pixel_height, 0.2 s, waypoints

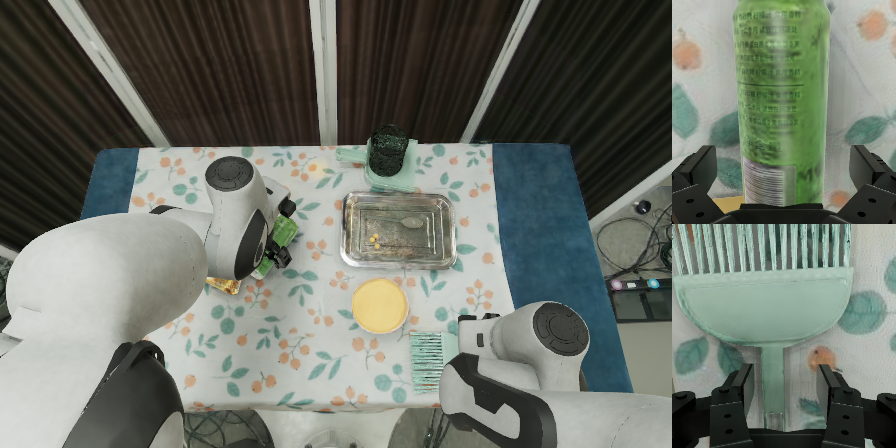R 281 877 94, 0 100 1, 7 -1 100, 41. L -163 864 304, -2 100 -2, 83 0 -56, 85. Camera 911, -1 92 39, 100 1 0

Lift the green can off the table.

R487349088499530500540 L265254029502500498501
